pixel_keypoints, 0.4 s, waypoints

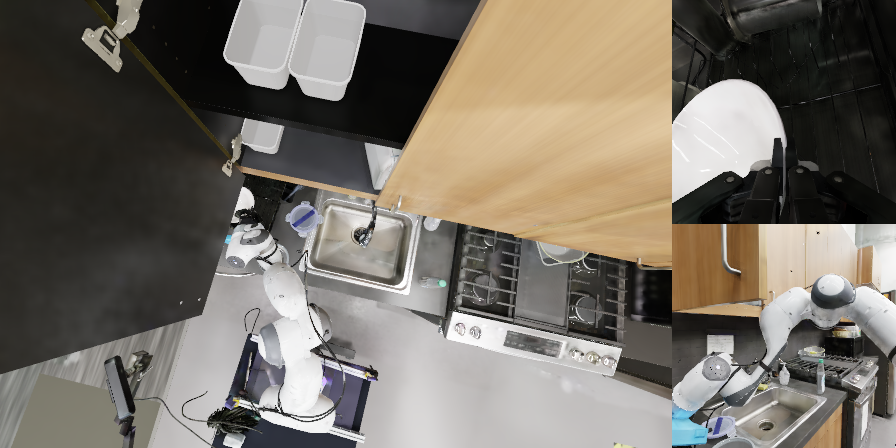R -389 -69 1282, -6 -61 79, 85 39 37, 5. Camera 1379, 0 -18 -98

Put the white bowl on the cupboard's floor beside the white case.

R423511418427483424429484421
